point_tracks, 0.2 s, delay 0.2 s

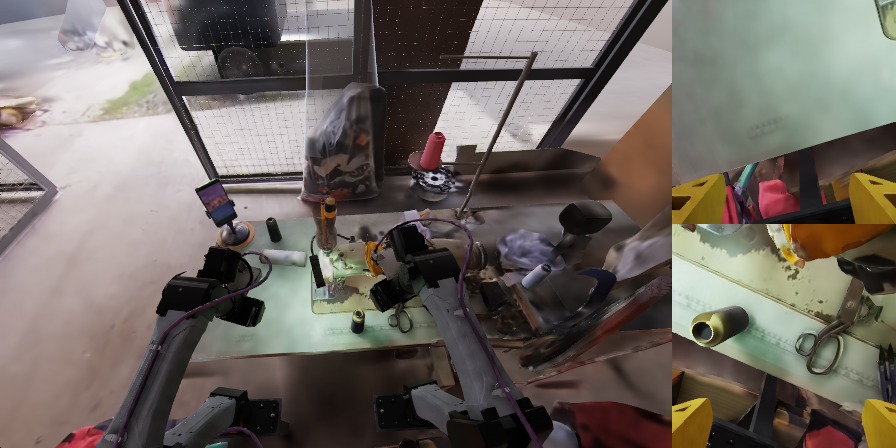R 144 176 675, -10 43 90, 88 -38 28, 70. L -233 215 668, 3 39 92, 96 23 -13, 60. Camera 1196, -2 -64 -77
0: (408.6, 282.0, 0.568)
1: (377.5, 300.8, 0.663)
2: (406.2, 284.8, 0.688)
10: (224.3, 303.2, 0.557)
11: (258.7, 313.1, 0.662)
12: (230.0, 304.5, 0.673)

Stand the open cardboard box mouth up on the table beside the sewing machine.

0: (386.1, 292.6, 0.592)
1: (362.7, 317.1, 0.677)
2: (385.6, 294.3, 0.713)
10: (245.0, 325.0, 0.570)
11: (273.2, 335.6, 0.672)
12: (246.8, 321.9, 0.686)
